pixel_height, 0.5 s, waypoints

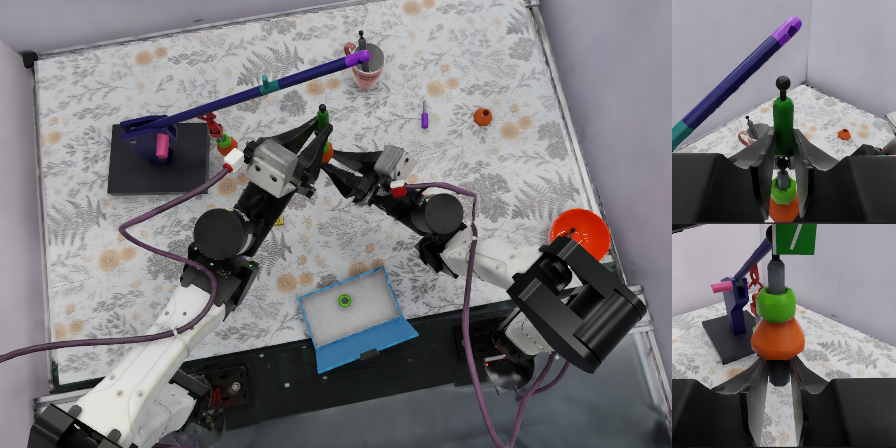R -18 673 234, -83 -25 51, 52 -1 85, 18. L -24 561 240, 55 -21 81, 83 0 -56, 14. Camera 883, 0 98 18, 100 0 0

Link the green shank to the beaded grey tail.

R332150209499503501482 L320126323500500500486
